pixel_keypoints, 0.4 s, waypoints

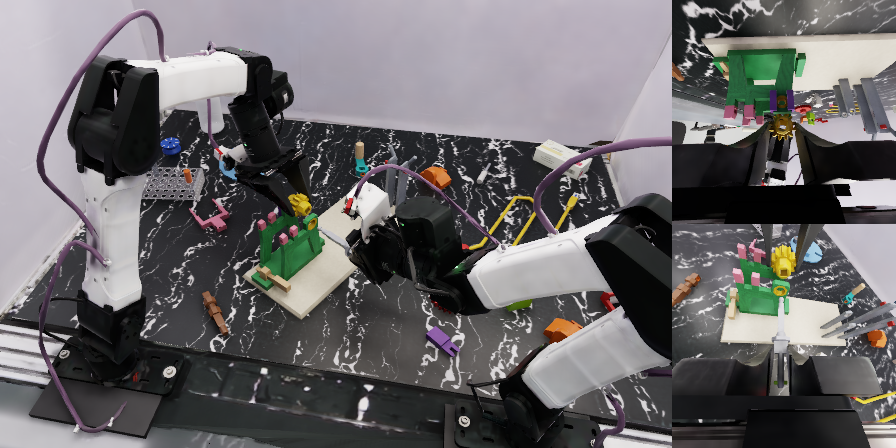R 36 45 842, -63 -22 75, 65 -68 35, 20. L -72 -40 889, 30 83 47, 66 -54 53, 39. Camera 716, 0 -72 -69

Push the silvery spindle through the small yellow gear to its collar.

R575571500518547504525534496 L438380510464468496457477519
